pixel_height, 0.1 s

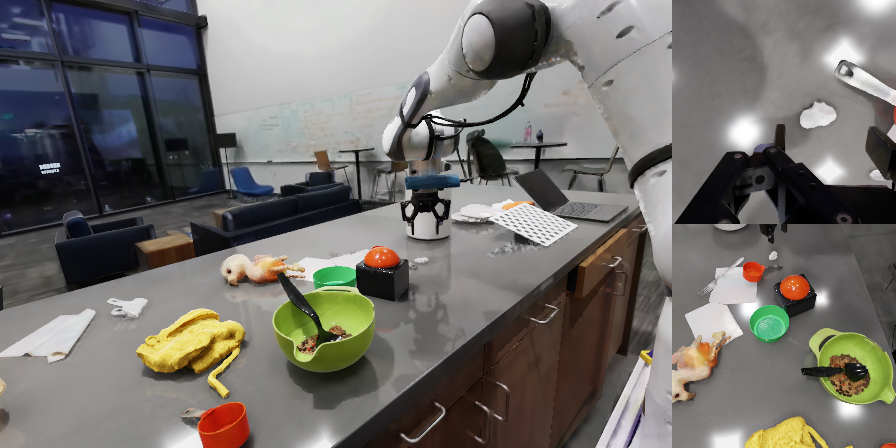R 241 295 952, 0 100 0, -99 0 14, 66. Camera 397, -2 25 97, 100 8 0

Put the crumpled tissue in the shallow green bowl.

R421236086499503500501
